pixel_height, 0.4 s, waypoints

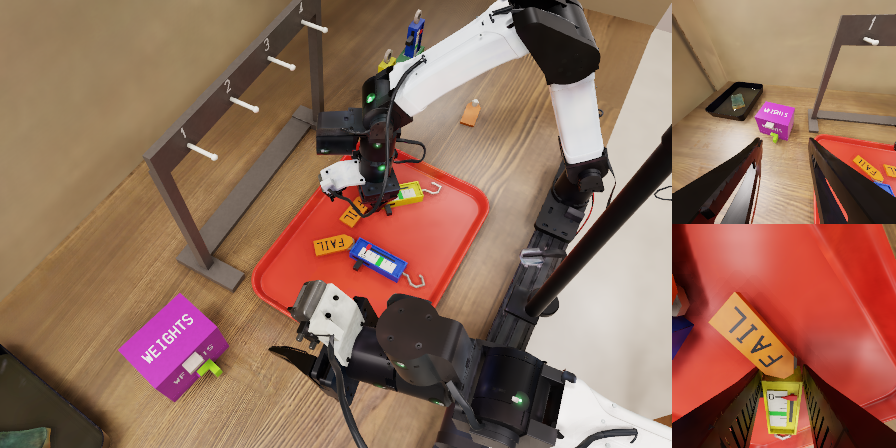R 68 777 517, 0 100 -2, -24 2 97, 41. L -54 550 182, -87 35 35, 37 0 93, 47. Camera 794, 0 86 51, 100 0 0

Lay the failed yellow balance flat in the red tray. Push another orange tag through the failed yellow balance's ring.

R371192041501501503512 L290332245500500500501
